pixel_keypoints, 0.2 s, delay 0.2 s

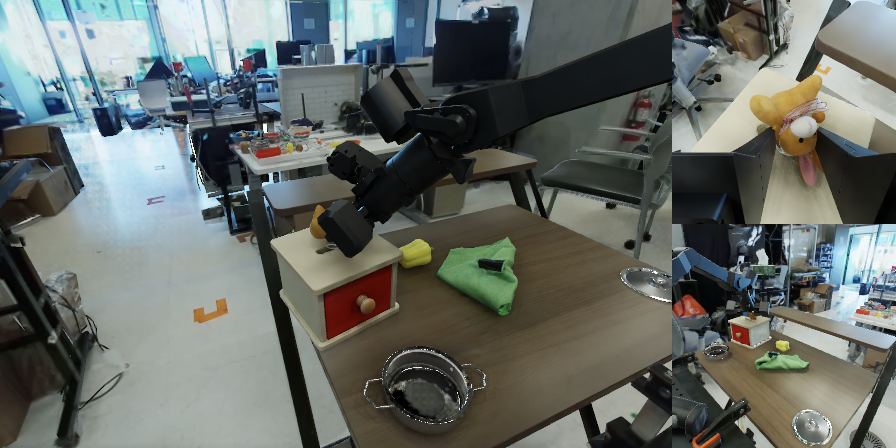R 2 11 486, -61 49 63, 47 -42 78, 28. Camera 365, -4 -89 -46

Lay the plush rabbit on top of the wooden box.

R558445504489530482512498522
